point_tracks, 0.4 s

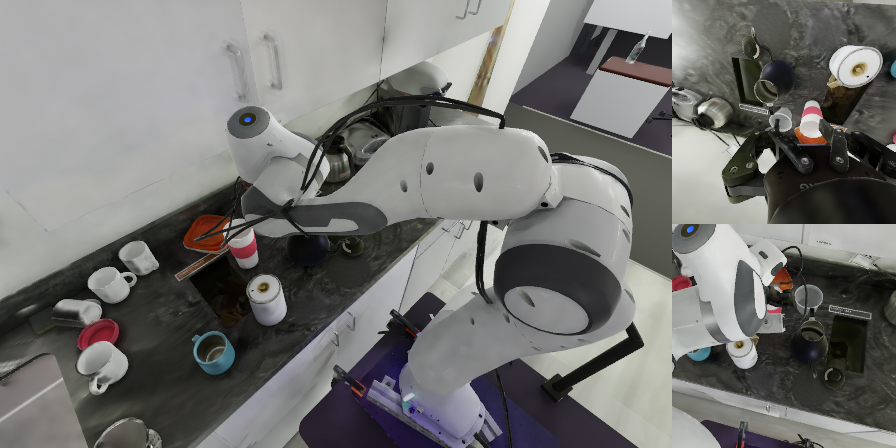R -162 -37 811, -7 36 93, -63 70 -32, 70. Camera 862, 0 -68 -73
0: (266.6, 187.8, 0.699)
1: (284.9, 197.9, 0.825)
2: (260.4, 222.0, 0.796)

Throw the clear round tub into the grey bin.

0: (259.2, 199.3, 0.791)
1: (275.9, 198.2, 0.915)
2: (253.8, 213.3, 0.905)
